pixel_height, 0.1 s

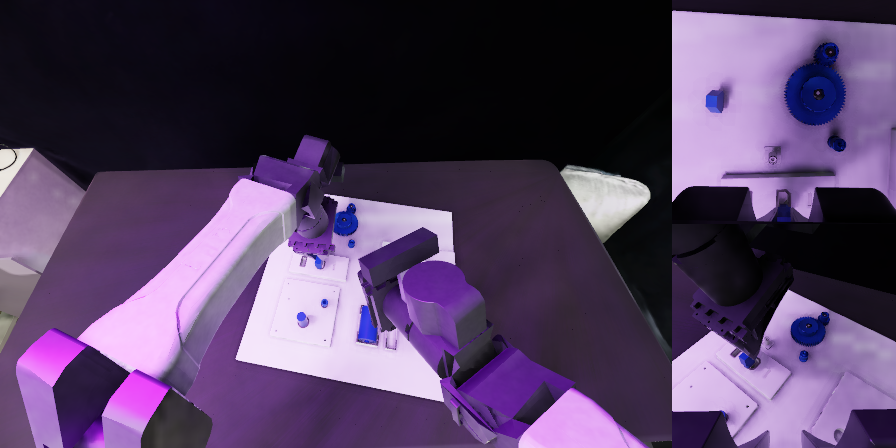R 64 463 156, -39 55 74, 89 0 47, 27. L -33 504 235, 14 95 27, 98 -10 -16, 9. Camera 554, 0 85 52, 100 0 0

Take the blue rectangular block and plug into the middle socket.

R374289091500500500501 L319256050501500500491
